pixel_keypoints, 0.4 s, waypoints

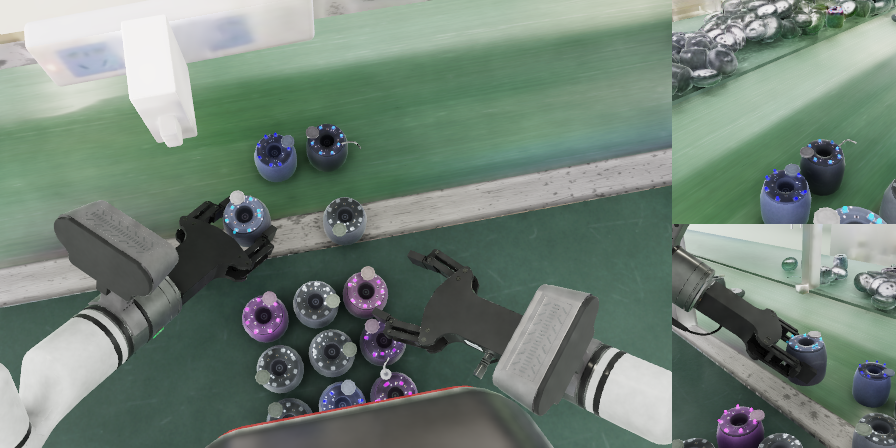R 71 68 692, -72 -29 63, 54 -81 23, 64. L -101 -1 731, 46 -46 76, 82 55 -16, 51. Camera 783, 0 -29 -96

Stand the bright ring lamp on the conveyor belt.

R681756483555731484599621486 L317521548409467543367423541
